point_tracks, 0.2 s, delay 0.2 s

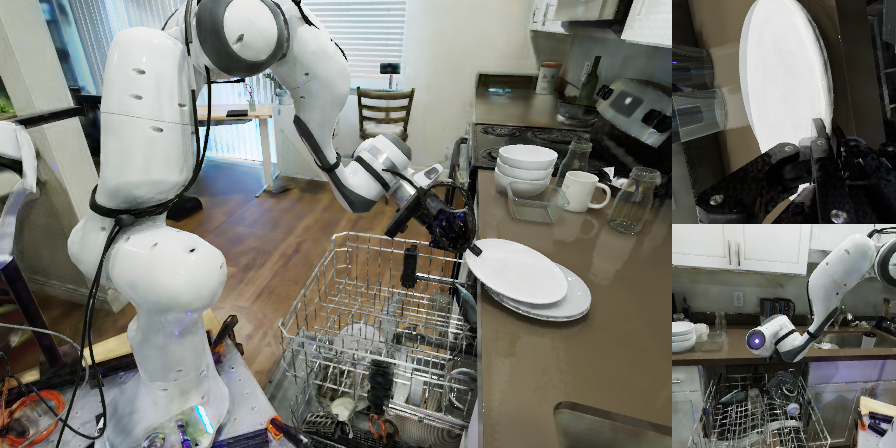R 304 61 801, 69 69 -21, -40 60 69, 6. Camera 489, 0 -88 -48
0: (433.8, 214.5, 0.826)
1: (478.6, 248.7, 0.792)
2: (470.7, 255.3, 0.810)

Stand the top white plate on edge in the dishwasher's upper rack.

0: (433.3, 214.3, 0.824)
1: (477.2, 249.4, 0.792)
2: (471.1, 254.4, 0.806)
